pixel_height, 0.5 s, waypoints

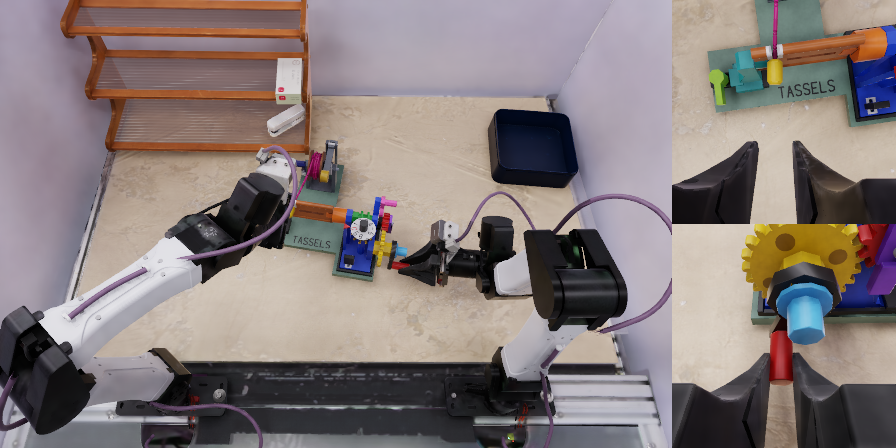R 153 921 409, -97 17 17, 18 1 98, 15. L -103 787 435, 23 67 71, 95 0 -31, 26. Camera 966, 1 88 48, 100 -1 0

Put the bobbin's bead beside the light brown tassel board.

R404267049500500500485 L275225176499499501501
